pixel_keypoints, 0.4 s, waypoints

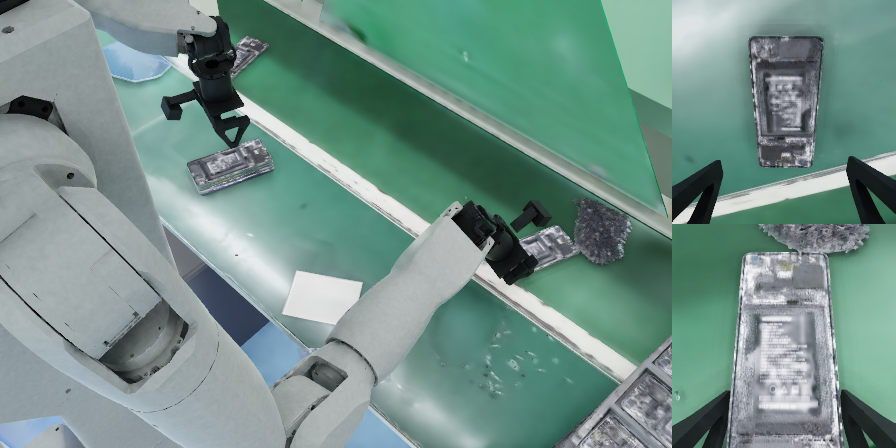R 340 64 1217, 58 28 77, 41 71 -57, 75. L -219 -187 1260, 0 62 78, -45 -70 56, 89. Camera 997, 0 -62 -78

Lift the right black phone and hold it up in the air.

R653526503668528498689571509 L380286500379333501400386499
